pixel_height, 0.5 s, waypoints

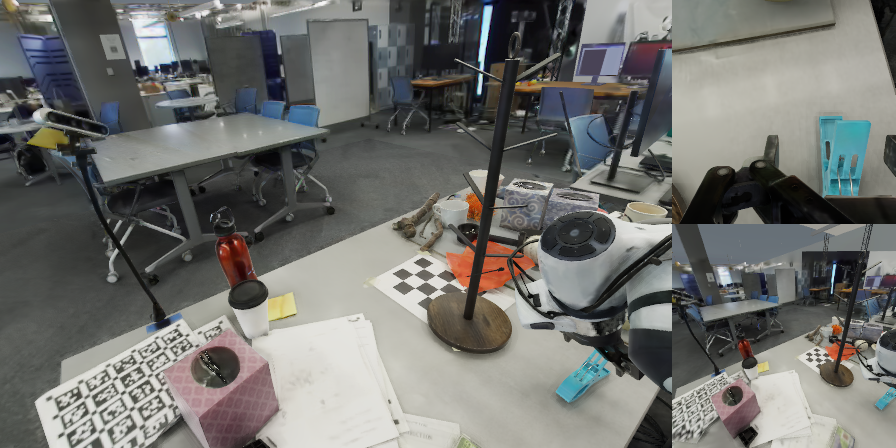R 419 486 400, 47 85 24, 46 -1 -89, 78. Camera 539, -3 46 89, 100 6 0

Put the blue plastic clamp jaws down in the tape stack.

R607349067476499548482
